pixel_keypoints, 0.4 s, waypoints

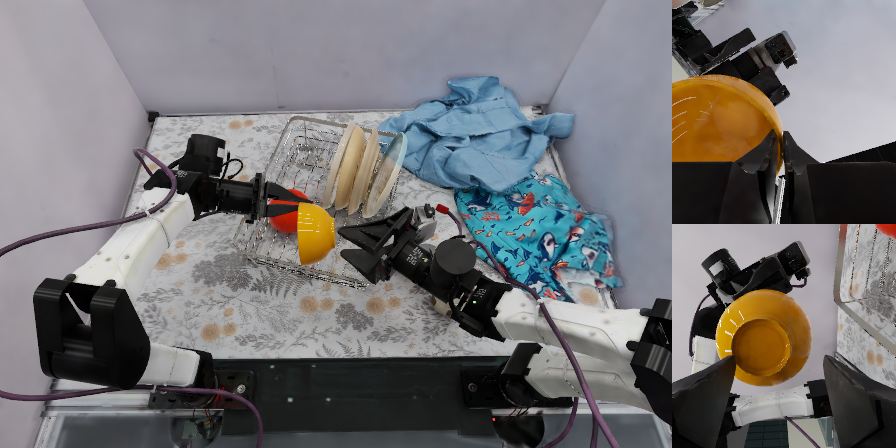R 22 30 705, -77 -52 38, 5 54 84, 74. L -55 -33 705, 94 11 33, 11 -99 3, 5. Camera 849, -2 -51 -86

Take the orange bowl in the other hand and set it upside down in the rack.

R568576488511493479511535489 L400458500470463501468480501
